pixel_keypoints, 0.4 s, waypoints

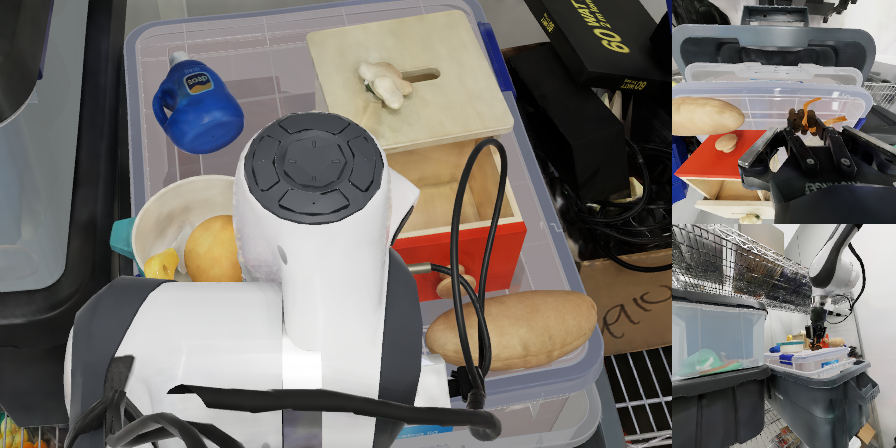R -26 94 839, -4 35 94, -98 16 -10, 43. Camera 1006, 0 -61 -79

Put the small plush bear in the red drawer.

R498458394505532410473540414
